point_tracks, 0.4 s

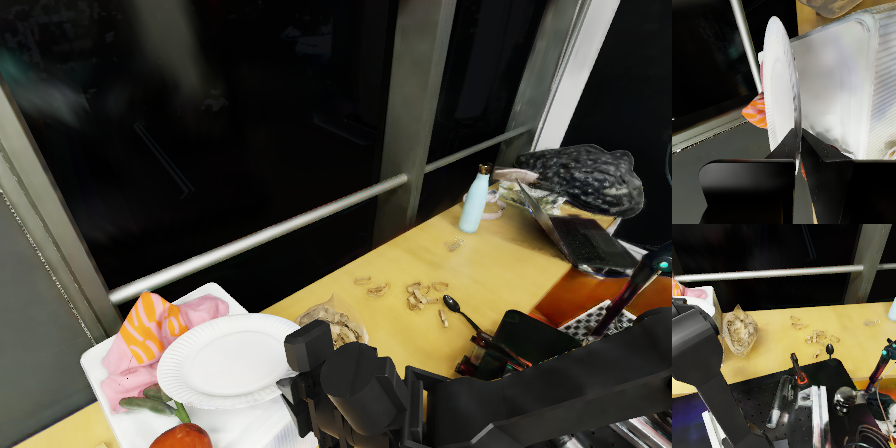R -72 223 458, -74 7 67, 17 98 9, 1. Camera 698, 3 -83 -56
0: (350.3, 413.1, 0.378)
1: (282.0, 378.8, 0.457)
2: (284.8, 393.0, 0.459)

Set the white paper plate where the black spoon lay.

0: (373.5, 373.5, 0.379)
1: (302.1, 347.9, 0.460)
2: (305.2, 361.5, 0.462)
